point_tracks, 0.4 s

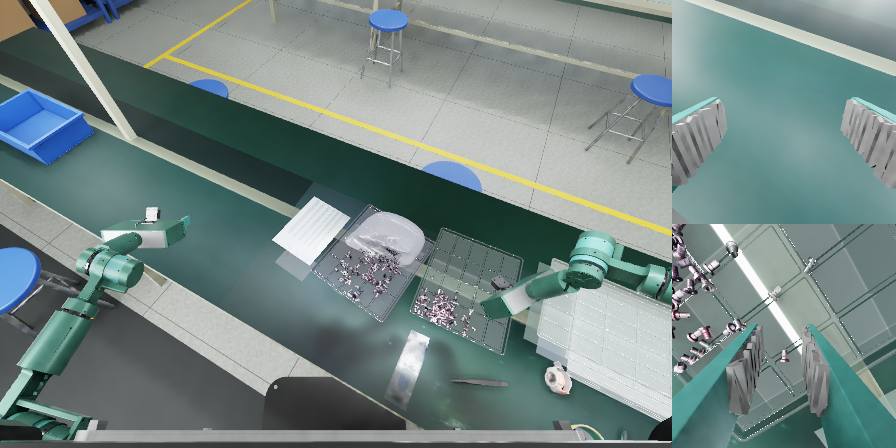R 403 205 832, -11 38 92, 90 -36 26, 26. L -459 -8 891, 2 -27 96, 100 -1 -2, 80. Base. Camera 843, 0 -56 -83
0: (520.3, 294.7, 0.722)
1: (484.1, 306.8, 0.826)
2: (497.8, 299.2, 0.838)
10: (145.8, 233.8, 0.775)
11: (188.9, 220.9, 0.890)
12: (153.4, 221.1, 0.892)
base: (0.000, 0.000, 0.000)

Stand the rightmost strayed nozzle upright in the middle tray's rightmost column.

0: (519.7, 295.2, 0.724)
1: (484.7, 306.6, 0.829)
2: (496.2, 300.2, 0.839)
10: (145.8, 233.9, 0.776)
11: (189.0, 221.0, 0.890)
12: (153.4, 221.1, 0.892)
base: (0.000, 0.000, -0.001)
